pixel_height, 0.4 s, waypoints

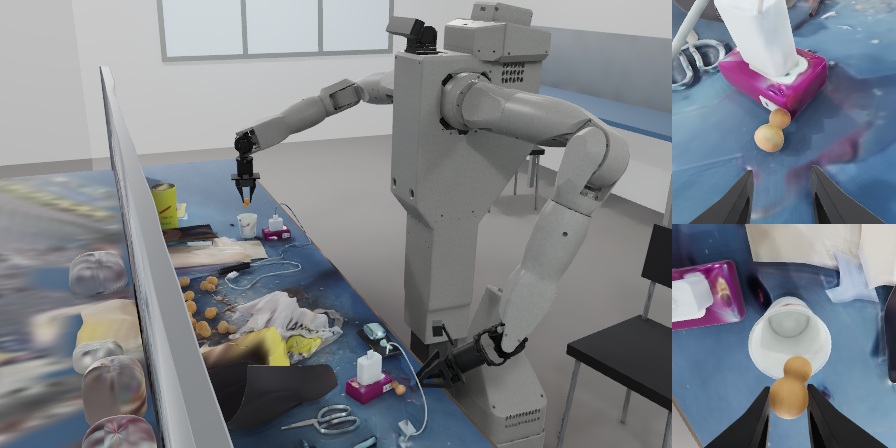R -323 738 2279, 1 100 0, -99 1 -16, 22. L 193 841 1285, -86 50 4, 14 18 97, 36. Camera 879, 0 34 94, 100 0 0

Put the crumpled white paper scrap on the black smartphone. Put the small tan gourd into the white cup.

R247201135500500499497 L420379039500500500501
